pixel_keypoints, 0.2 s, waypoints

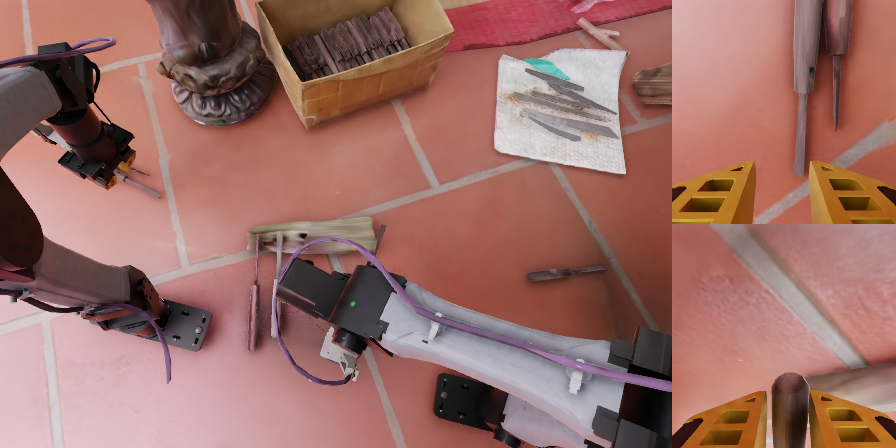R 40 118 628, 8 5 100, -94 -32 9, 17. L -401 -93 694, -17 34 92, 45 -81 38, 23. Camera 709, 3 -35 -94

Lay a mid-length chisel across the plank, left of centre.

R510635514513608515500608509 L240362519276400516264423522
